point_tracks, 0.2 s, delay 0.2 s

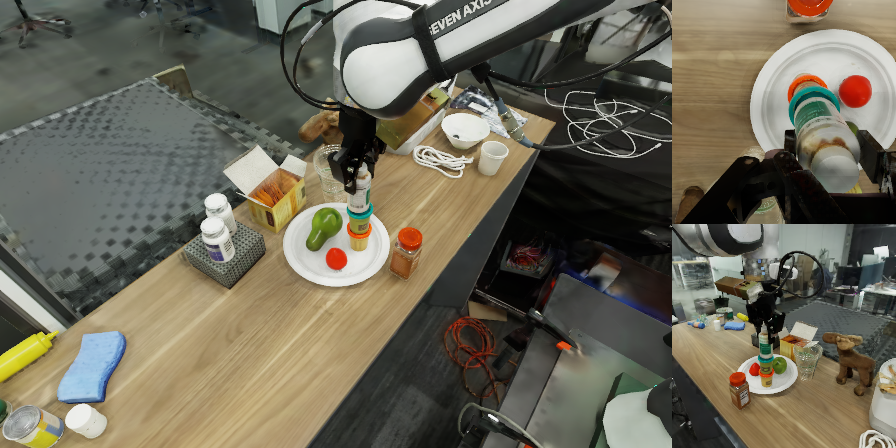R 42 -77 686, 1 66 75, -63 58 -51, 43. Camera 644, 0 -66 -75
0: (362.2, 122.3, 0.596)
1: (370.2, 171.4, 0.702)
2: (348.5, 190.3, 0.670)

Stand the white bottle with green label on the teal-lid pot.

0: (364.4, 127.2, 0.600)
1: (364.5, 180.9, 0.696)
2: (356.6, 187.7, 0.685)
